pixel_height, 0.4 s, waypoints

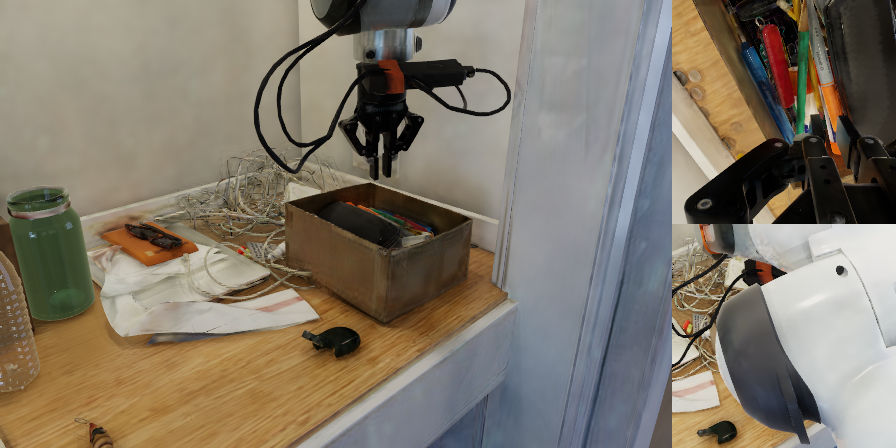R 70 262 843, 1 100 3, -95 2 -32, 17. Camera 424, 0 39 92, 100 0 0

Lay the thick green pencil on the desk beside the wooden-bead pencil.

R379172152497500501501
